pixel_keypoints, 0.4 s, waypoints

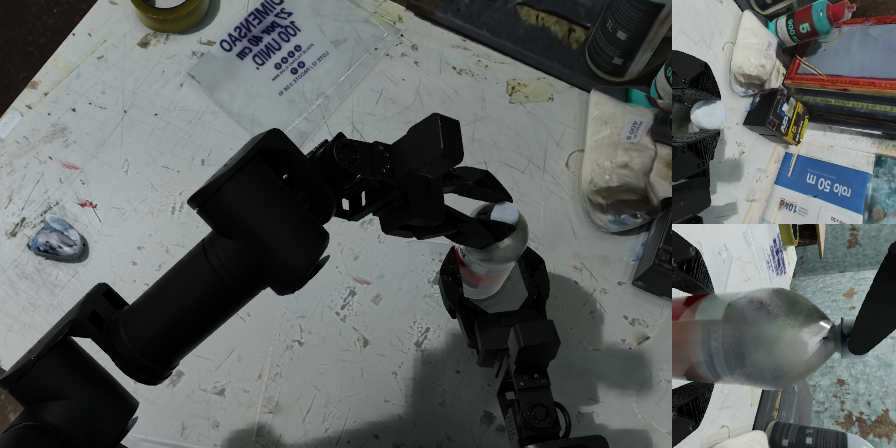R 194 26 1091, -12 -83 55, 99 -11 4, 77. L 196 -11 957, 85 15 51, 6 93 -36, 29. Camera 1113, 0 -36 -93

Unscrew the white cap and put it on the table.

R653653500627529502670532497 L593503485672498504664475493
